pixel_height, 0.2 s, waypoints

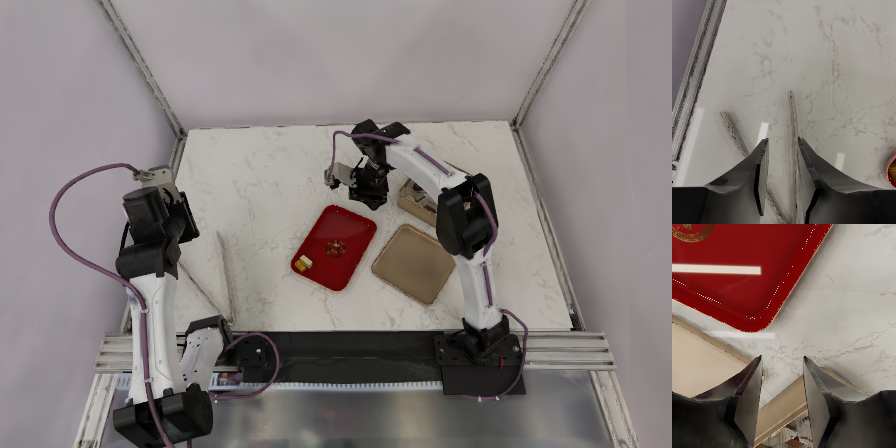R 62 844 563, -30 95 -1, -6 -1 100, 33. L -369 711 428, -20 58 79, 97 0 25, 23. Camera 945, -3 86 50, 100 4 0

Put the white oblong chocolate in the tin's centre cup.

R347221097497462501499 L185222234500500500501
